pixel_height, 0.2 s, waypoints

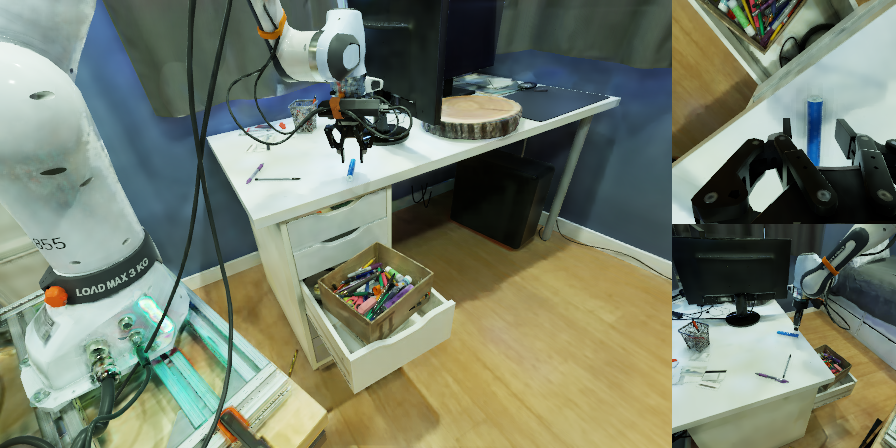R 13 368 849, 0 100 2, -98 -1 17, 48. Camera 432, -5 57 82, 100 9 0

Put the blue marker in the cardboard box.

R353157060497495500499
